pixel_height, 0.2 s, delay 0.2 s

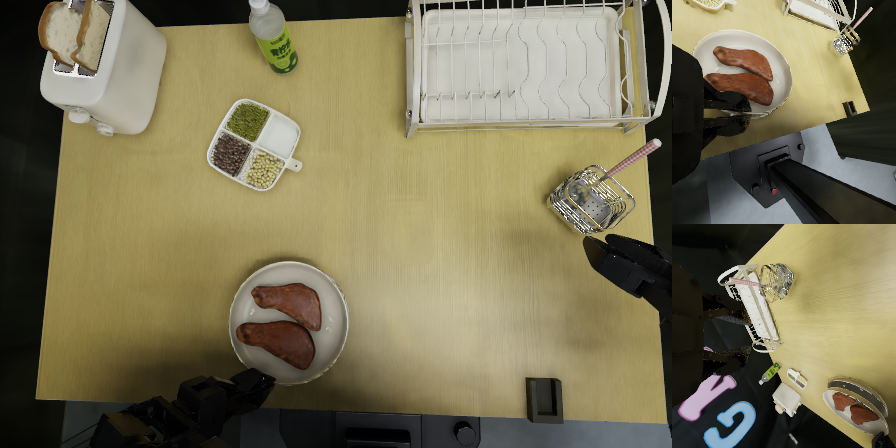R 290 585 44, -44 64 63, -86 -49 -9, 40. L -187 760 -183, 54 83 11, -18 24 -96, 3. Camera 854, -9 99 12, 100 9 0

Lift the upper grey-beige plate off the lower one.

R602242270500500500501 L224355104501465500497
